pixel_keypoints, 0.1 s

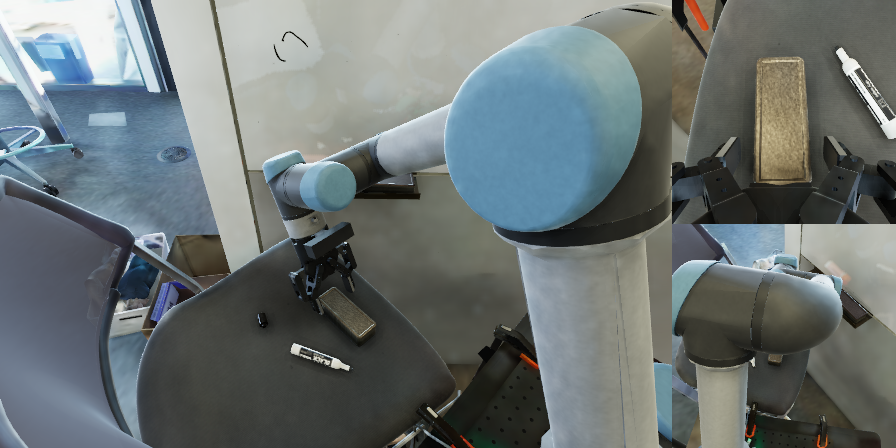R -3 150 779, 32 89 32, -75 45 -49, 73. Camera 648, 0 -73 -68

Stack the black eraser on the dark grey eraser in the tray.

R481540503509605492491627517
